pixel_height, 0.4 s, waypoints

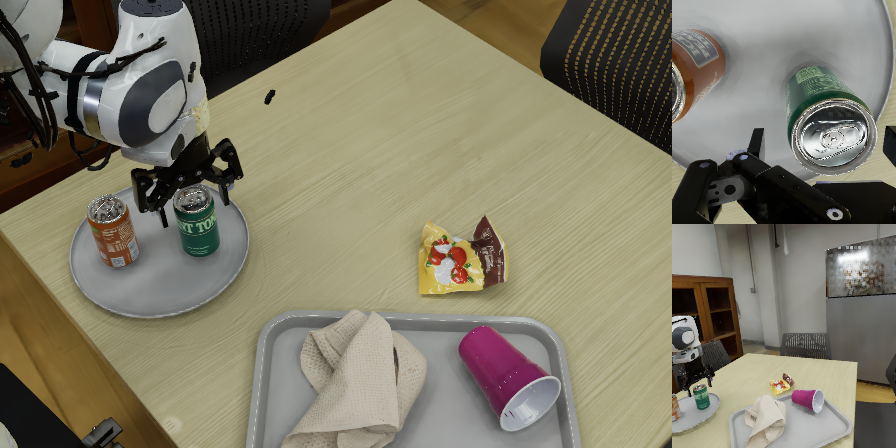R -201 889 781, 2 100 -3, 89 0 45, 86. Camera 977, 0 76 65, 100 0 0

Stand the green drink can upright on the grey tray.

R196211082503499502501
